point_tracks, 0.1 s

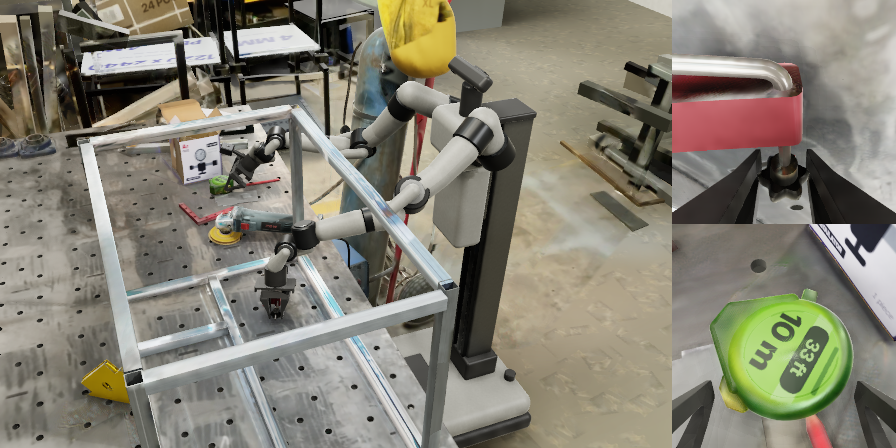R -363 -147 2303, -70 56 44, 6 -57 82, 88. L -157 236 1758, -2 94 33, 100 3 -3, 28. Camera 1217, 0 -83 -56
0: (252.7, 160.3, 2.249)
1: (227.1, 189.6, 2.259)
2: (233.0, 173.1, 2.347)
10: (275.6, 272.1, 1.718)
11: (285.1, 314.5, 1.758)
12: (266.8, 313.9, 1.759)

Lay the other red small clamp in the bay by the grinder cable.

0: (249.7, 163.9, 2.257)
1: (224.1, 193.2, 2.266)
2: (230.2, 176.5, 2.355)
10: (275.6, 275.2, 1.723)
11: (280.2, 316.9, 1.765)
12: (272.6, 316.7, 1.765)
